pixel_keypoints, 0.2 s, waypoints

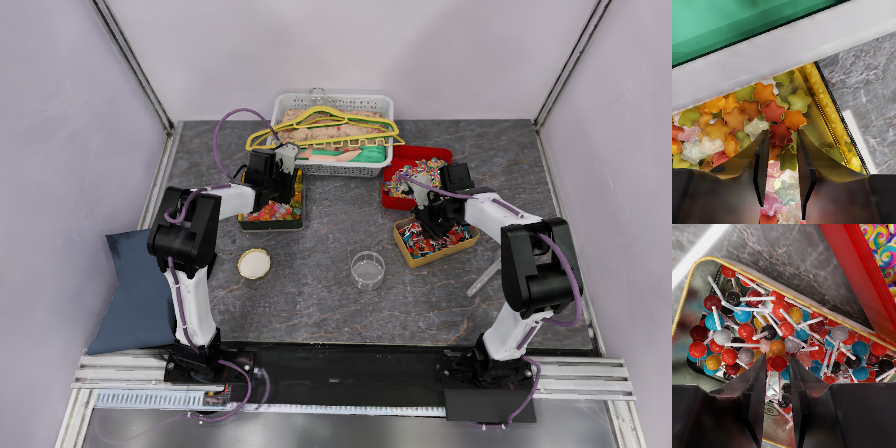R 233 18 1068, -34 15 93, 67 -65 35, 16. L -132 -93 1169, 35 -25 91, 90 36 -25, 21. Camera 989, -4 -50 -87

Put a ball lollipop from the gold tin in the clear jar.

R619501501587517502594506500 L432462501460454500445446502
